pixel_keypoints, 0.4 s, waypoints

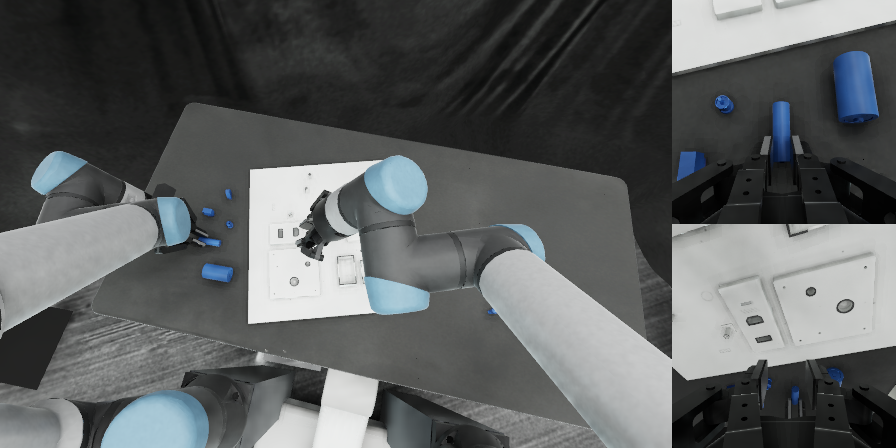R -61 19 663, -49 24 84, -18 91 -37, 30. L -315 32 767, 49 40 77, -17 91 -37, 14. Camera 758, 0 -37 -93

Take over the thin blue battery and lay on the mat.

R499490499472495500467534497 L317489508363528510365516504
